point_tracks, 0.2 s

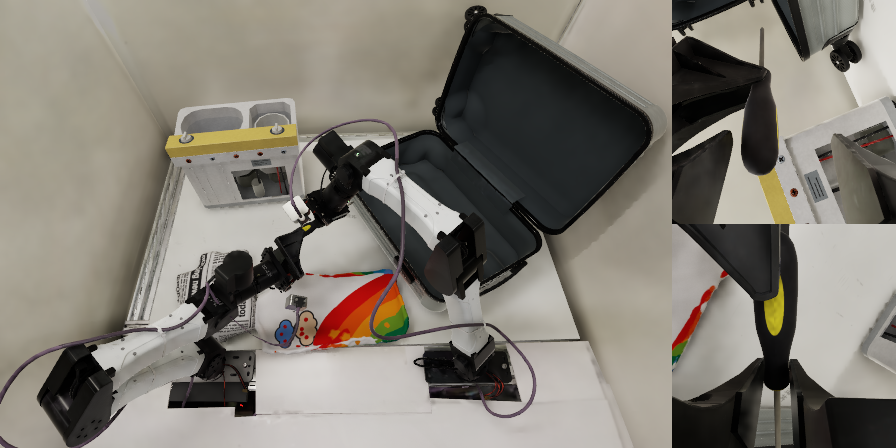R -40 -8 889, -55 56 61, -59 -79 19, 19. L -95 42 875, 75 -39 53, -35 44 83, 71. Camera 949, -2 -53 -85
0: (348.0, 190.1, 0.815)
1: (324.2, 227.1, 0.885)
2: (314.9, 214.6, 0.893)
10: (252.0, 264.3, 0.811)
11: (291.2, 248.9, 0.912)
12: (301.2, 233.6, 0.837)

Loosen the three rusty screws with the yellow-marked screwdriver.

0: (347.9, 190.2, 0.815)
1: (321.9, 224.1, 0.887)
2: (317.1, 217.6, 0.891)
10: (257.7, 258.1, 0.811)
11: (296.8, 239.7, 0.906)
12: (305.0, 225.7, 0.834)
